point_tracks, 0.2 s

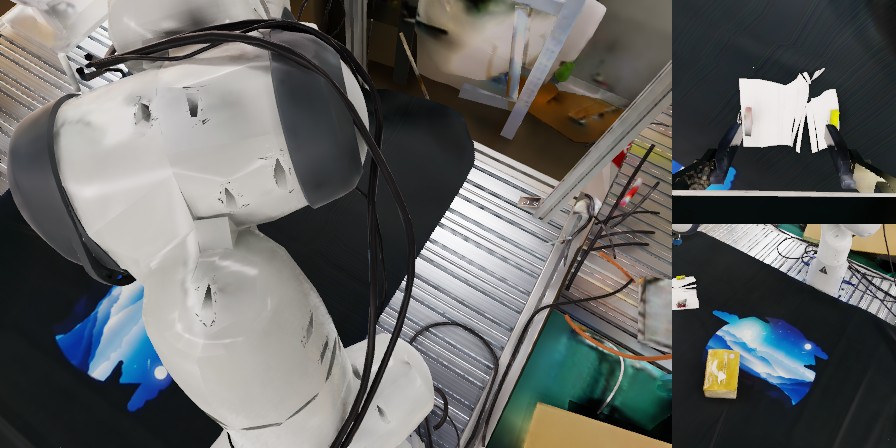R -106 -222 910, 0 38 93, 98 -17 7, 78. Camera 859, -3 -41 -91
0: (273.9, 68.9, 0.799)
1: (256.9, 114.9, 0.907)
2: (306.3, 107.0, 0.913)

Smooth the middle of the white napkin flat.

0: (273.0, 45.2, 0.765)
1: (256.2, 96.4, 0.874)
2: (309.2, 88.0, 0.878)
